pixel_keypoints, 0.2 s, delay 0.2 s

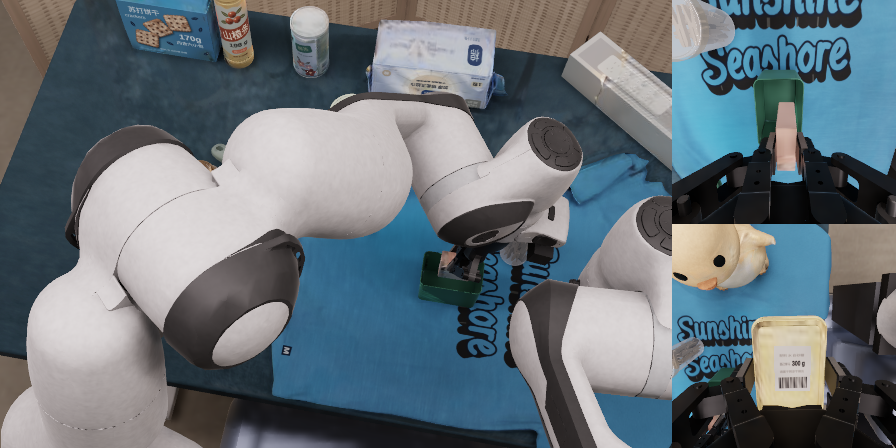R 301 145 1037, 0 44 90, -18 88 -43, 61. L 176 49 1198, -19 42 89, -18 87 -45, 17. Camera 1237, 0 -44 -90

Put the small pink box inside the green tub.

R769624500742651492740698508 L653494500620563500624525501
